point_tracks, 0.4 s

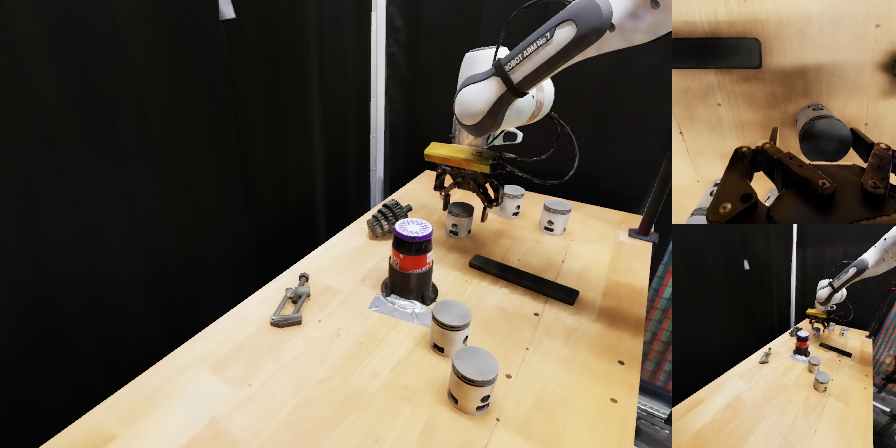R 289 -19 900, 4 88 47, -75 -28 59, 86. Camera 475, -3 -88 -48
0: (470.7, 164.7, 0.844)
1: (487.7, 222.0, 0.869)
2: (442.9, 209.3, 0.932)

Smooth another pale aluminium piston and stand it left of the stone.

0: (466.7, 167.3, 0.854)
1: (480.6, 223.4, 0.883)
2: (441.0, 211.5, 0.939)
